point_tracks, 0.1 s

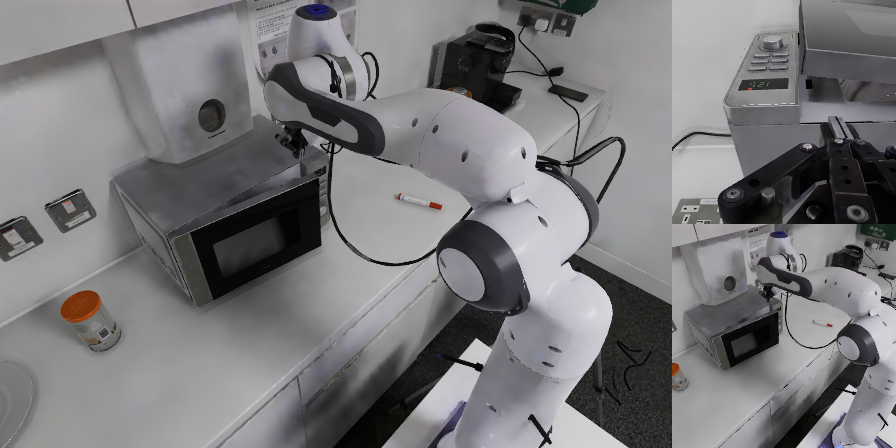R -87 -162 957, -16 55 82, -76 47 -46, 0. Camera 856, -1 -72 -70
0: (303.4, 114.3, 0.859)
1: (301.9, 152.3, 0.962)
2: (294.9, 155.6, 0.953)

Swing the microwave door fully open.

0: (300.3, 115.5, 0.862)
1: (299.3, 153.7, 0.965)
2: (292.2, 157.0, 0.955)
